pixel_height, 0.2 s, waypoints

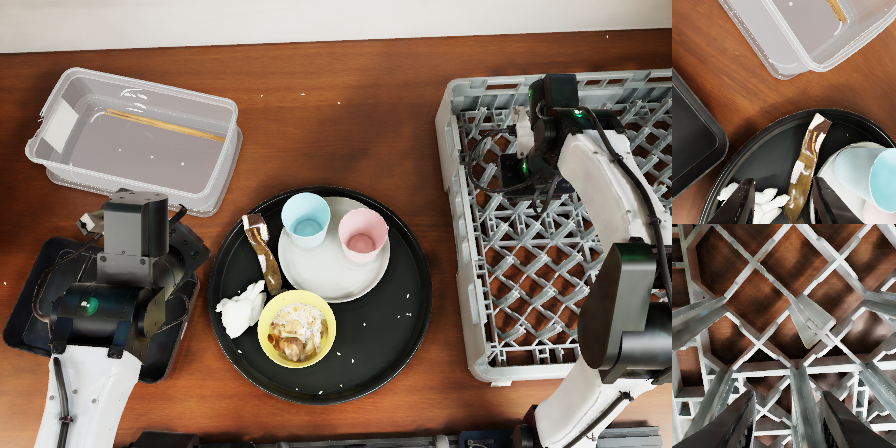R 296 817 373, 6 99 14, 100 -7 2, 32. L -213 706 241, -4 83 56, 73 -36 58, 30. Camera 902, 0 93 36, 100 0 0

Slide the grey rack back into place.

R502199078496496508499 L240323209518536518506
